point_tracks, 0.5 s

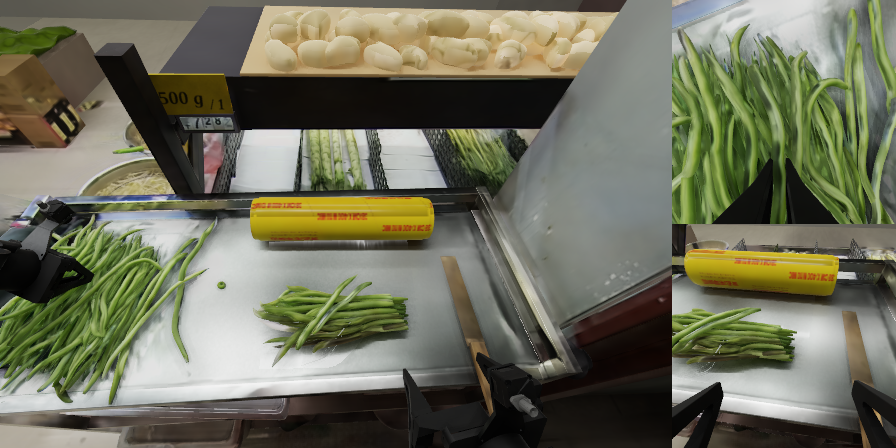R 138 185 362, -19 -39 90, 98 -14 14, 99. L -432 89 492, 11 27 96, 94 28 -19, 9. Camera 523, 3 -61 -79
0: (518.7, 487.6, 0.254)
1: (401.4, 381.6, 0.354)
2: (489.2, 361.8, 0.371)
10: (-4.0, 267.4, 0.378)
11: (89.8, 278.9, 0.490)
12: (76.5, 273.6, 0.495)

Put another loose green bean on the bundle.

0: (518.5, 487.4, 0.254)
1: (400.9, 381.7, 0.354)
2: (489.5, 361.7, 0.371)
10: (-16.9, 261.8, 0.366)
11: (81.9, 272.5, 0.479)
12: (70.6, 268.1, 0.484)
